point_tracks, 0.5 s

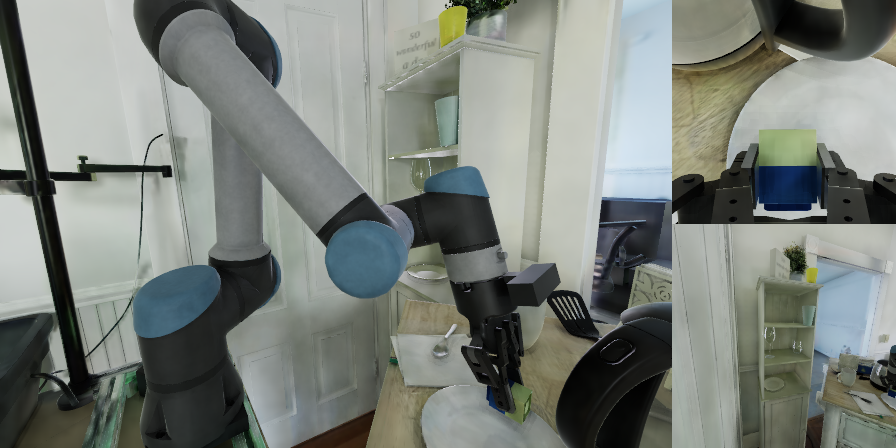R 232 221 364, 24 97 -6, -77 15 -62, 29. Camera 434, -4 -98 -18
0: (484.5, 300.3, 0.371)
1: (514.8, 378.9, 0.379)
2: (501.0, 398.2, 0.349)

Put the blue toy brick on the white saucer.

0: (473.1, 305.2, 0.361)
1: (499.2, 395.3, 0.354)
2: (489.9, 401.8, 0.345)
